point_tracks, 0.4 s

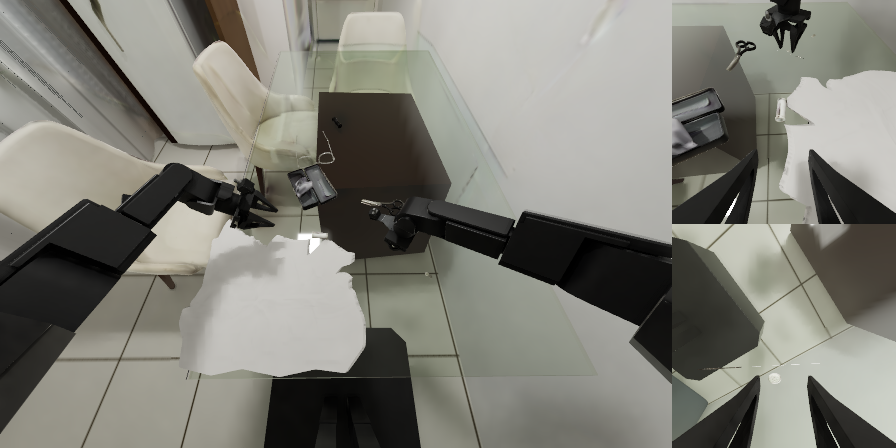R 188 58 657, 1 49 87, 55 -73 41, 42. L -176 -19 575, 84 31 45, -4 86 -51, 44. Base. Camera 609, 0 -51 -86
0: (406.9, 223.5, 0.553)
1: (391.6, 250.3, 0.644)
2: (400.2, 235.1, 0.670)
10: (224.6, 201.4, 0.521)
11: (269.4, 227.0, 0.559)
12: (274.0, 207.3, 0.591)
base: (0.000, 0.000, 0.000)

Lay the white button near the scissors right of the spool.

0: (405.1, 224.8, 0.554)
1: (391.4, 248.8, 0.649)
2: (396.7, 239.1, 0.666)
10: (224.6, 201.4, 0.521)
11: (269.4, 227.1, 0.559)
12: (274.0, 207.2, 0.591)
base: (0.000, 0.000, -0.001)
